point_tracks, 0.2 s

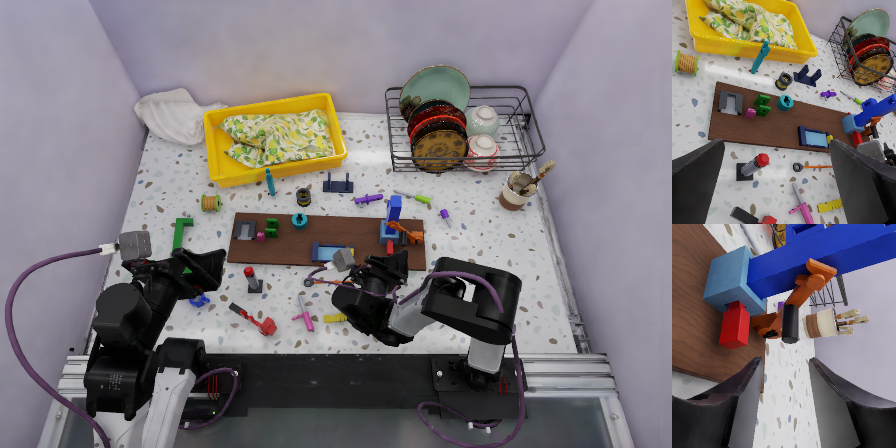R 141 74 977, 27 -79 55, 41 -42 -81, 37. L -251 58 777, 19 -75 64, 88 -15 -45, 85. Camera 966, 1 -49 -87
0: (386.6, 302.0, 0.911)
1: (390.7, 260.1, 1.000)
2: (403.7, 251.2, 0.954)
10: (171.3, 313.0, 0.701)
11: (221.6, 252.1, 0.754)
12: (179.4, 259.0, 0.801)

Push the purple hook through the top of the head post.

0: (386.1, 301.8, 0.910)
1: (390.1, 259.6, 0.999)
2: (403.7, 250.9, 0.952)
10: (171.3, 313.1, 0.701)
11: (221.6, 252.1, 0.754)
12: (179.3, 259.0, 0.801)
